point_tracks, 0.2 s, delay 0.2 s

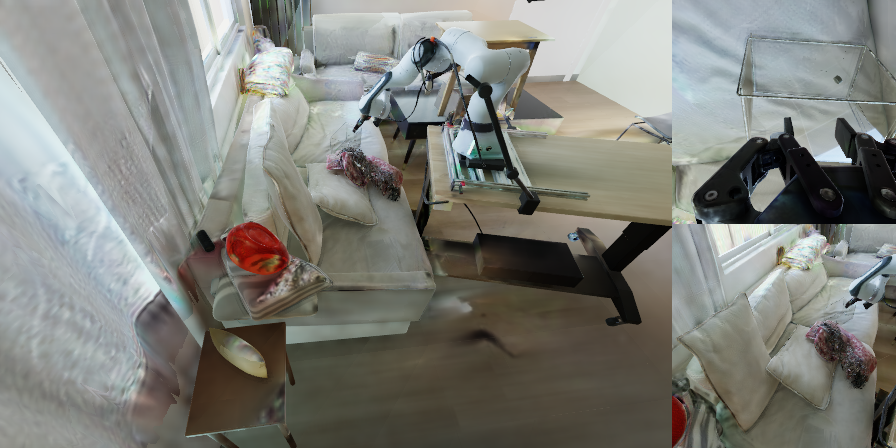R 125 -607 1922, -41 40 82, -43 71 -56, 46. Camera 1098, 0 -71 -71
0: (364.8, 115.6, 1.823)
1: (357.6, 126.0, 1.940)
2: (353.6, 131.5, 1.903)

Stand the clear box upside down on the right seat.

0: (363.4, 116.1, 1.819)
1: (356.6, 126.8, 1.936)
2: (352.3, 132.1, 1.898)
